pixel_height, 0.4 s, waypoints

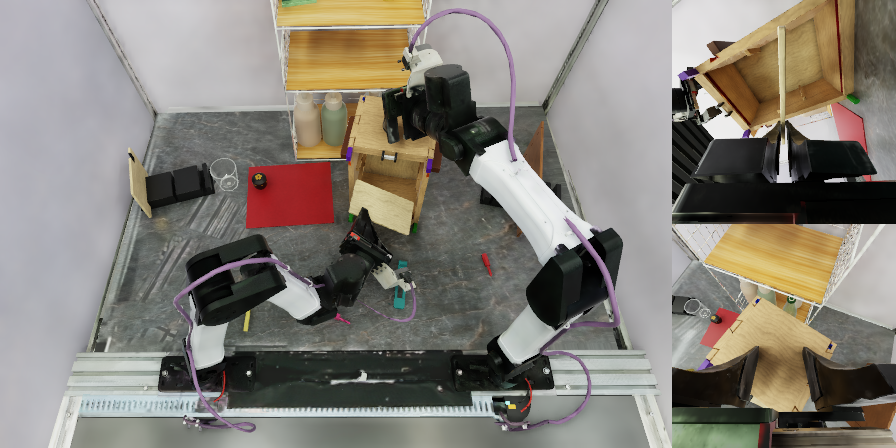R 116 666 629, -34 45 82, 92 -1 39, 69. L 43 818 488, 44 9 89, -37 92 8, 6. Camera 955, -2 87 50, 100 3 0

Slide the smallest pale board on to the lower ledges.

R402122277494500499501 L367211137500501492494
